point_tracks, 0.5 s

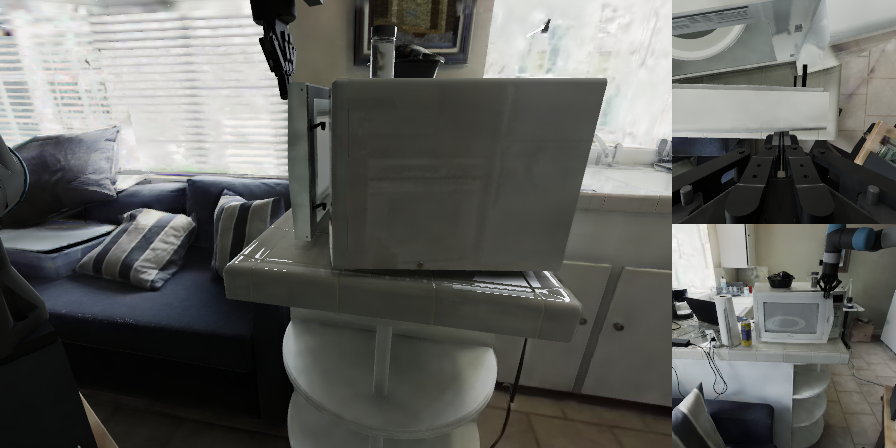R -91 -248 601, 12 94 32, -18 34 -92, 1. Camera 277, 1 -94 -34
0: (274.2, 12.7, 0.563)
1: (287.7, 88.4, 0.611)
2: (283.9, 87.9, 0.591)

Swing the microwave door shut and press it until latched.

0: (290.6, 12.2, 0.555)
1: (302.6, 88.9, 0.604)
2: (300.3, 88.4, 0.585)
